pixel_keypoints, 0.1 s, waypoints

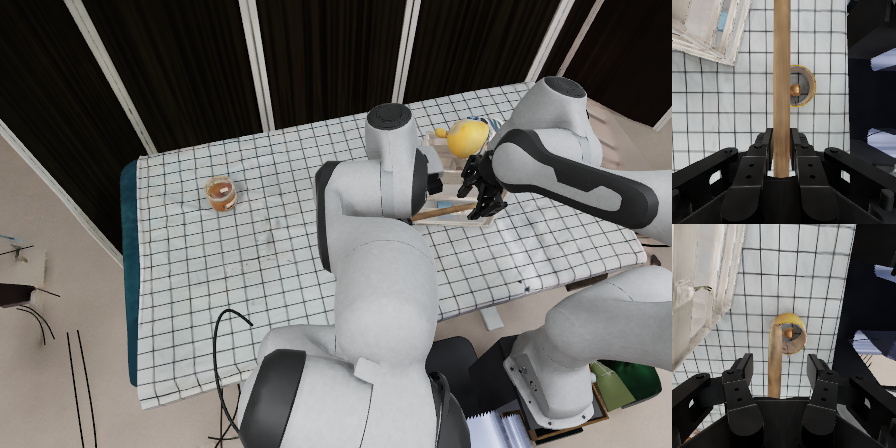R 293 -45 998, -24 54 80, 25 83 -49, 50. L 136 -14 987, 16 47 87, 24 83 -50, 14. Camera 1106, 0 -51 -86

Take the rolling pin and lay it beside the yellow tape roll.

R652421513619456509629491512 L559447497564497501562486494
